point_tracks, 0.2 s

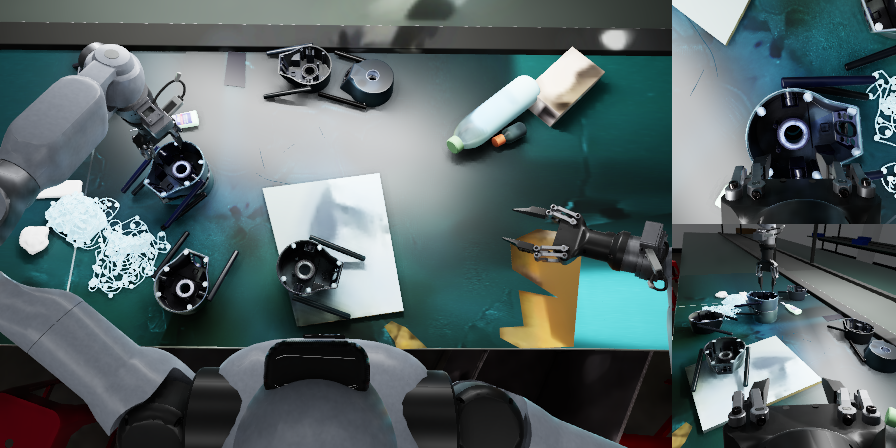R 333 2 931, -82 -24 52, 40 -89 22, 60. L -373 -158 1113, -1 31 95, -68 69 -23, 53. Camera 1156, 1 -31 -95
0: (581.4, 241.6, 0.870)
1: (505.9, 244.2, 0.923)
2: (519.4, 206.3, 0.940)
10: (151.4, 126.9, 0.999)
11: (157.6, 164.3, 1.104)
12: (182.2, 143.0, 1.121)

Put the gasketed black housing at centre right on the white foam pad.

0: (581.5, 241.6, 0.870)
1: (505.8, 244.3, 0.923)
2: (519.5, 206.2, 0.940)
10: (160.5, 138.5, 1.022)
11: (165.9, 174.3, 1.127)
12: (189.8, 153.6, 1.144)
